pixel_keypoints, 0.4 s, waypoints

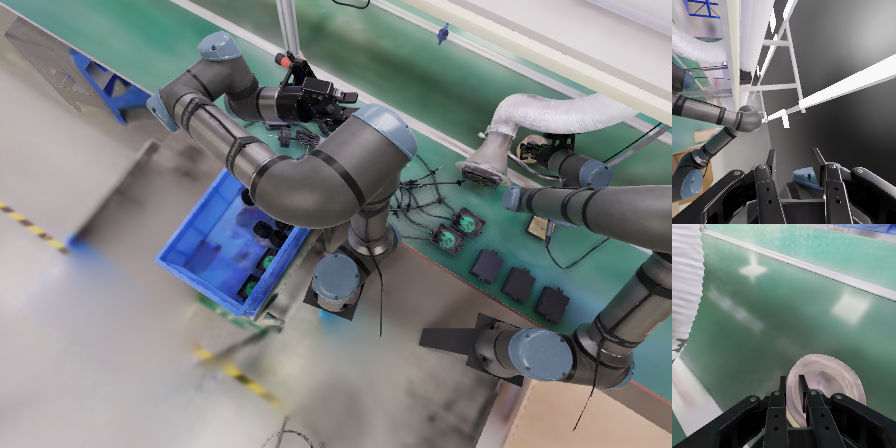R 652 -265 1146, -11 -47 88, 99 -15 4, 18. L 39 -235 663, 88 17 -44, -37 -32 -87, 44. Camera 1239, 0 -30 -96

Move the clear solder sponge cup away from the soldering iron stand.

R712400500681386500696384500 L469323500515309504525337496
